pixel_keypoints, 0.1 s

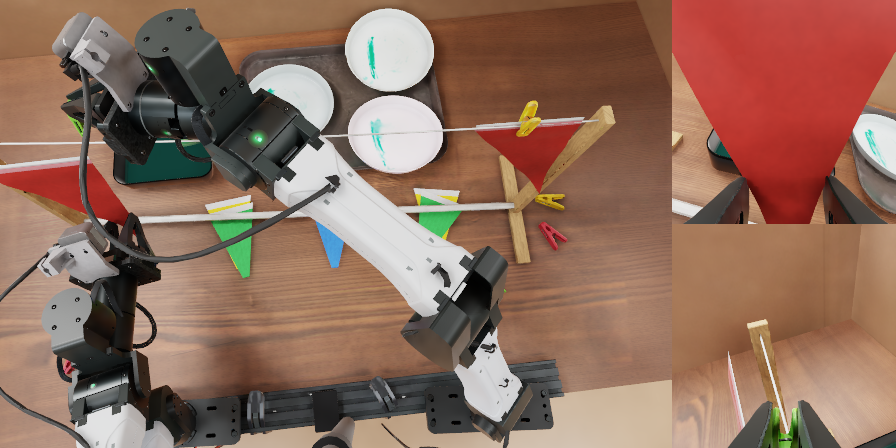R -282 -129 515, -96 -11 26, 21 -88 42, 12. L -316 2 700, -13 -85 51, 94 -26 -20, 35. Camera 853, 0 -32 -95

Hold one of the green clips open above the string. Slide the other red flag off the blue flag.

R321335537223347532229324520 L277609515302494517278503513
